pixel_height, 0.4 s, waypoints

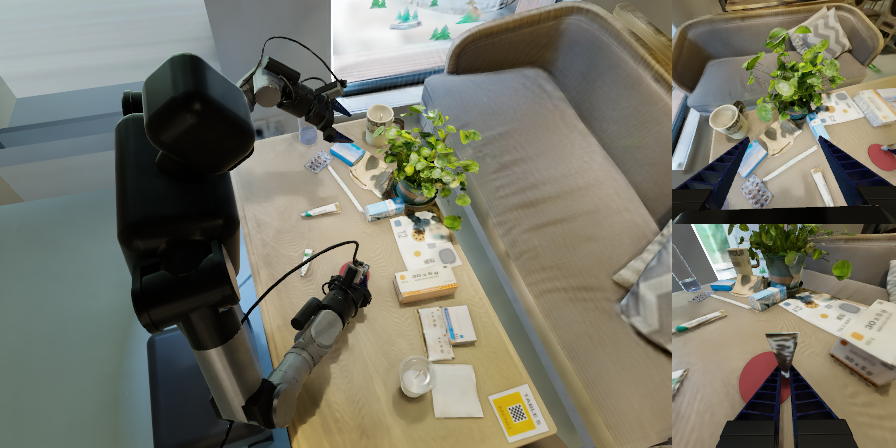R 82 1180 613, 42 40 81, 88 2 -47, 14. L 44 953 982, 83 56 4, 4 2 -100, 103. Camera 1214, 0 83 56, 100 0 0

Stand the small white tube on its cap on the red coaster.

R363276032500500500499
